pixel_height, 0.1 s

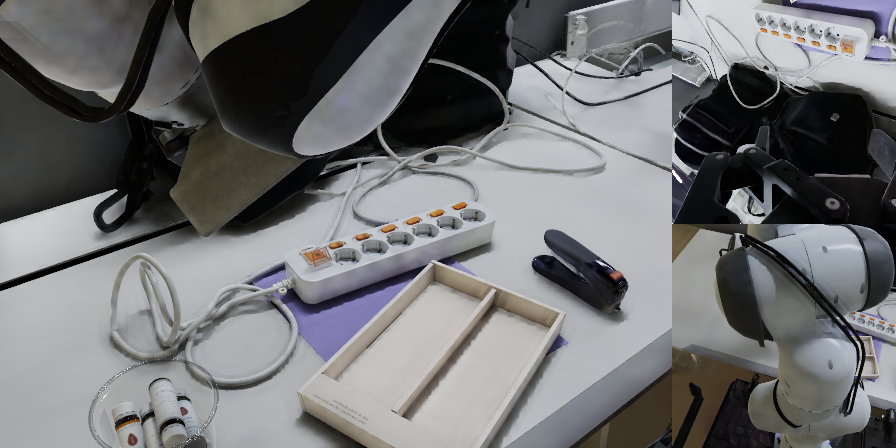R -56 242 546, 26 58 77, -79 58 -18, 88. Camera 544, 0 55 84, 100 0 0

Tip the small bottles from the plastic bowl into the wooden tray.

R208172259506492520500
